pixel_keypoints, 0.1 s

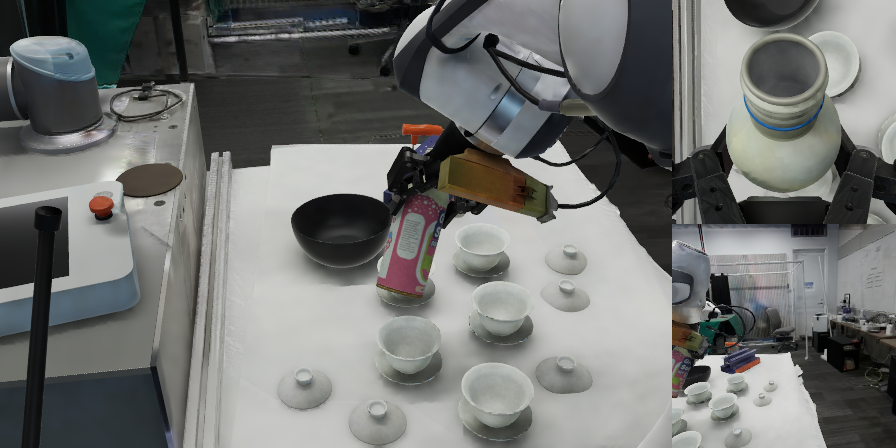R 111 -12 984, -38 60 71, 93 23 30, 66. Camera 732, -4 -83 -55

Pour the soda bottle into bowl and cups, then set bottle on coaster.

R658406472596489482627499471
